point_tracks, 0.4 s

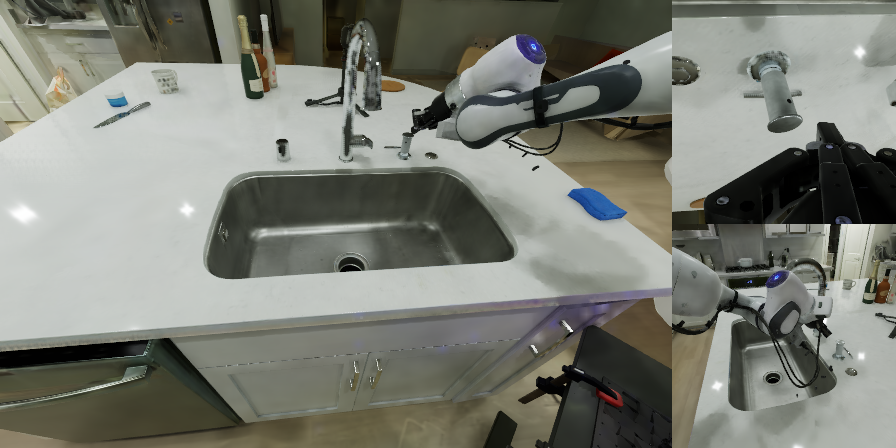R 237 -284 811, -35 11 93, -94 -1 -35, 0. Camera 1277, 3 -73 -69
0: (443.8, 109.3, 0.699)
1: (417.8, 129.9, 0.814)
2: (412.2, 129.0, 0.807)

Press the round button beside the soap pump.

0: (457.0, 115.0, 0.724)
1: (432.1, 135.8, 0.841)
2: (426.5, 133.7, 0.835)
